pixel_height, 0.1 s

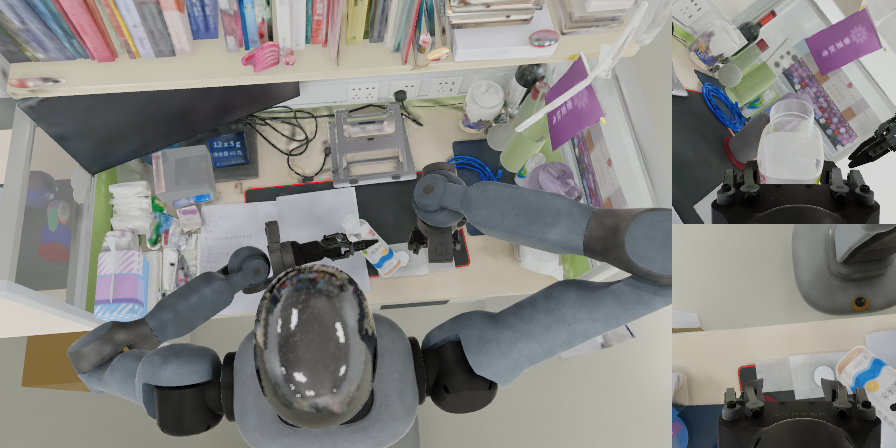R 207 1097 334, 12 99 -2, -99 12 2, 64. L 74 1161 388, 97 6 25, 20 -81 -55, 57. Camera 1299, -1 94 34, 100 1 0

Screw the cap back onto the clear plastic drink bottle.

R421253149499488505501 L363239146525499529460
